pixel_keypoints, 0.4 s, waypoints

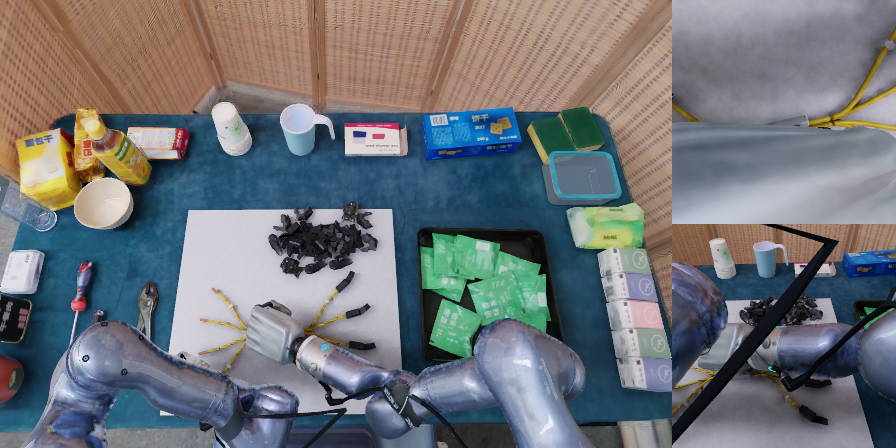R -110 211 791, 0 36 93, -98 -18 7, 10, tips -21 94 110, -38 109 135, -48 81 99, -53 75 77, -67 75 62. L -265 321 740, -1 74 67, -72 -47 51, 14, tips -2 92 115, 16 109 143, 21 86 90, 34 80 75, 51 84 68. Camera 840, 0 -37 -93

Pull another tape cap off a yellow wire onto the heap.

R436648500451661500439658500t500500501i500500500 L333712463347754464355769470t500500500
